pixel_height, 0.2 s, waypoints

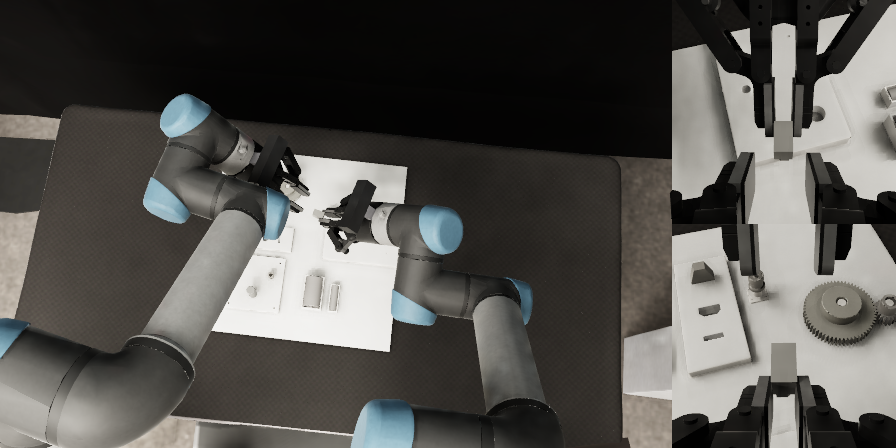R -17 1285 359, -65 72 27, 38 0 93, 11. L -77 1239 385, 60 76 -24, -38 1 -92, 26. Camera 1381, 0 97 26, 100 0 0

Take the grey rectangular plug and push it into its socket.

R329217099499501500489 L301201134499500500501
